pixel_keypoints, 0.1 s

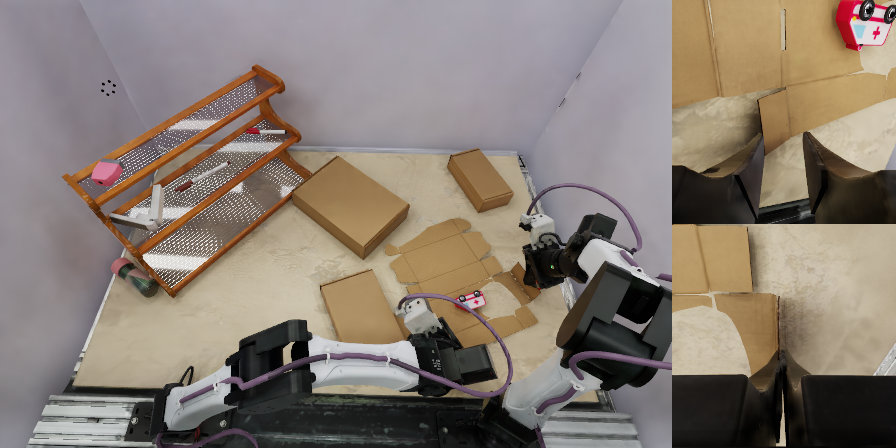R 458 130 907, -19 12 97, 94 -28 22, 1. L 245 271 813, 30 -9 95, 77 -56 -30, 30. Camera 856, 0 -56 -83

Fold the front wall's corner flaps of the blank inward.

R728582500687582501692580499 L618722498627676500609690498
